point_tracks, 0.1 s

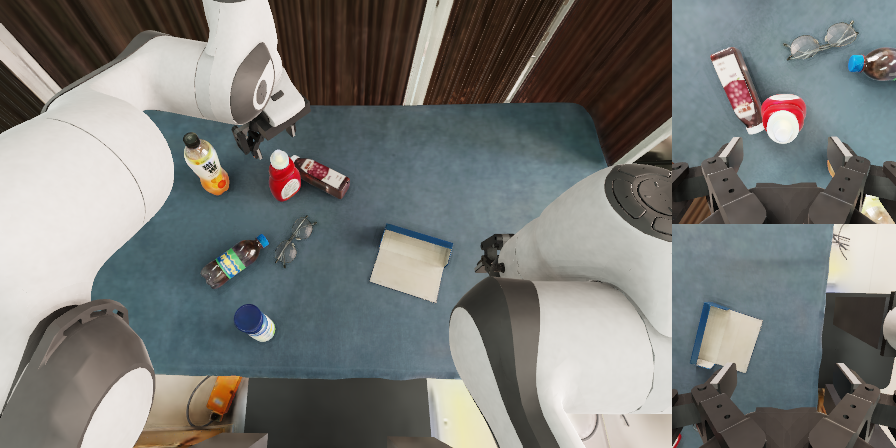R 224 112 559, 1 39 92, 1 92 -39, 85. L -126 -166 769, 1 38 92, -76 60 -24, 75. Camera 863, 0 -39 -92
0: (523.7, 278.6, 0.449)
1: (481.5, 265.7, 0.580)
2: (493.8, 336.5, 0.539)
10: (263.2, 102.3, 0.658)
11: (255.4, 155.5, 0.758)
12: (292.6, 129.8, 0.781)

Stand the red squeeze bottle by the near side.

10: (264.7, 101.9, 0.664)
11: (255.9, 154.8, 0.762)
12: (293.3, 130.0, 0.786)
